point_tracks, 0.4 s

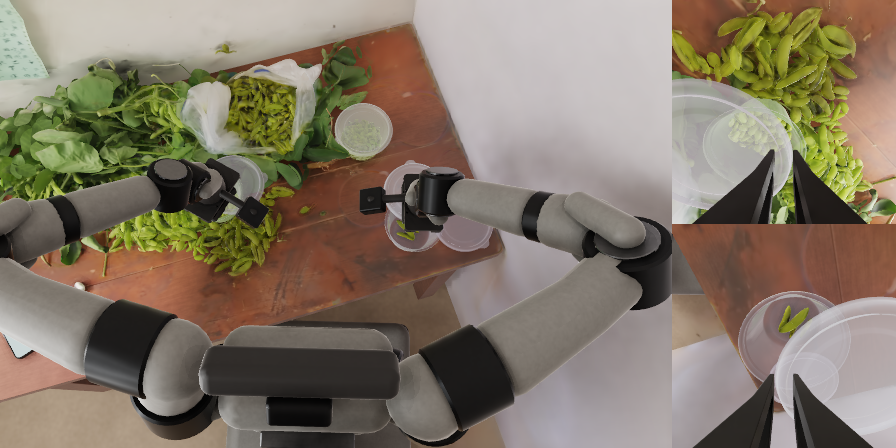R 149 -12 1101, -1 30 96, 1 -96 30, 13. L -221 -33 1112, -2 31 95, -49 83 -28, 13. Camera 1186, 1 -29 -96
0: (426.2, 195.7, 0.987)
1: (416.3, 226.3, 1.096)
2: (415.8, 209.3, 1.106)
10: (206.1, 182.5, 0.997)
11: (213.1, 213.6, 1.107)
12: (222.7, 199.1, 1.116)

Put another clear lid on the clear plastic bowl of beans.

0: (425.9, 210.0, 0.982)
1: (416.4, 235.9, 1.093)
2: (416.3, 225.6, 1.099)
10: (193.1, 184.5, 0.996)
11: (203.9, 212.2, 1.107)
12: (209.4, 203.3, 1.113)
